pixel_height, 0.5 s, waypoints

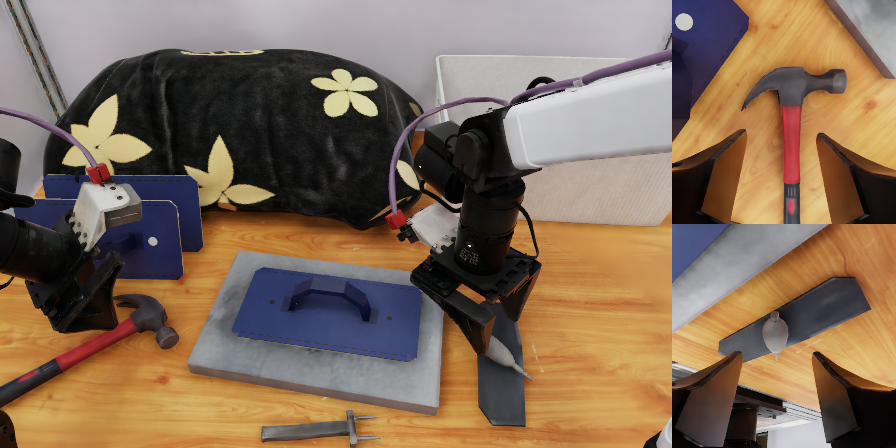R 180 497 370, 1 100 -2, 72 1 70, 65. L -297 480 401, 45 80 39, 61 4 -79, 66. Camera 549, -1 67 75, 100 2 0

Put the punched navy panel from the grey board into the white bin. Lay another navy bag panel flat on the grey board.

R417288097523461546501 L066264105555529536501
